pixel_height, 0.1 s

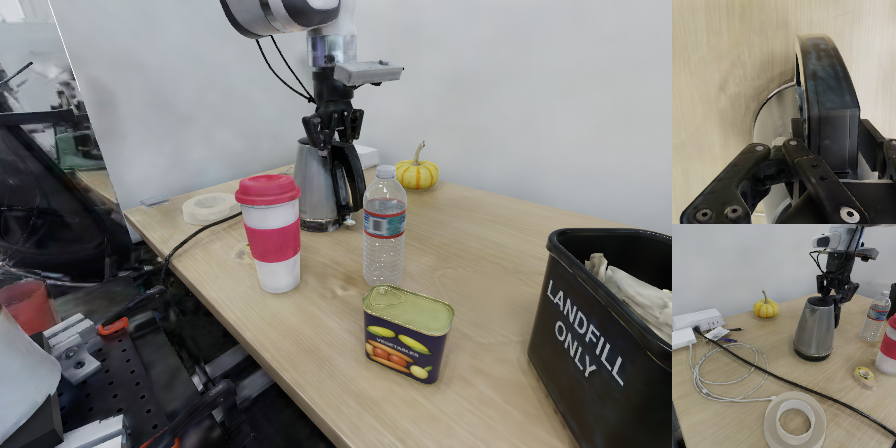R -6 183 652, 1 100 -1, -73 0 -68, 46. Camera 336, -2 45 89, 100 3 0

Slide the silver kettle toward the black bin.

R336157159501499501460
